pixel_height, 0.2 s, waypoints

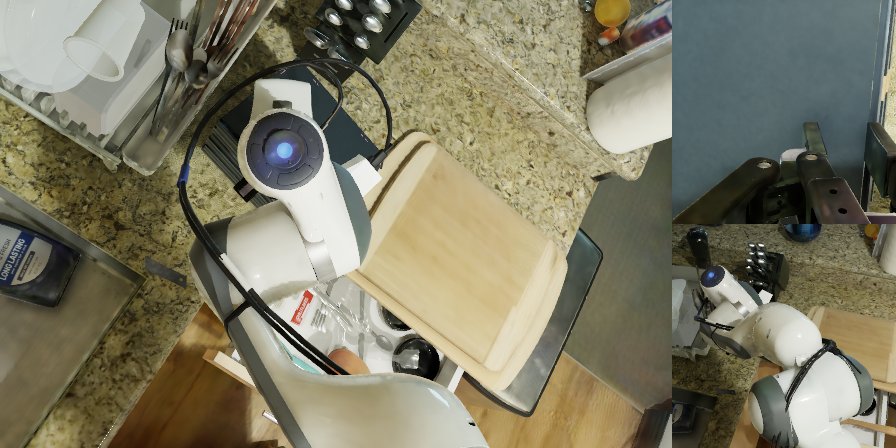R 230 829 248, 24 94 24, -66 34 -67, 28. Camera 1000, 36 92 18, 93 -36 0

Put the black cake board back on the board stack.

R280162187500500500501
